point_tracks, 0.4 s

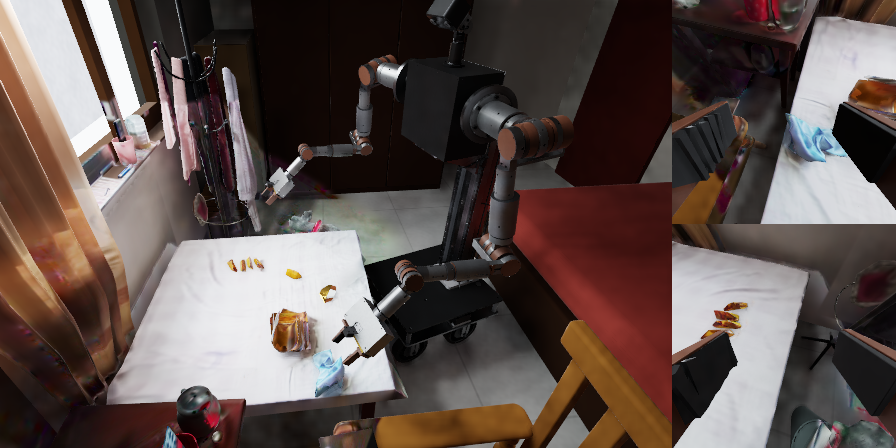R -329 -126 1754, -69 71 16, -38 -54 75, 72. L 20 362 1051, -69 71 15, -37 -52 77, 72. Base. Camera 1111, 0 -83 -56
0: (284.0, 179.6, 1.735)
1: (269.8, 202.5, 1.719)
2: (265.2, 193.2, 1.789)
10: (372.1, 321.7, 1.033)
11: (336.9, 337.6, 1.086)
12: (349.3, 362.8, 1.016)
base: (0.000, 0.000, 0.000)

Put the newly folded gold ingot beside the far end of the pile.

0: (284.0, 179.6, 1.735)
1: (269.8, 202.4, 1.720)
2: (265.2, 193.2, 1.788)
10: (372.1, 321.7, 1.033)
11: (336.8, 337.6, 1.086)
12: (349.3, 362.7, 1.016)
base: (0.019, 0.004, 0.040)
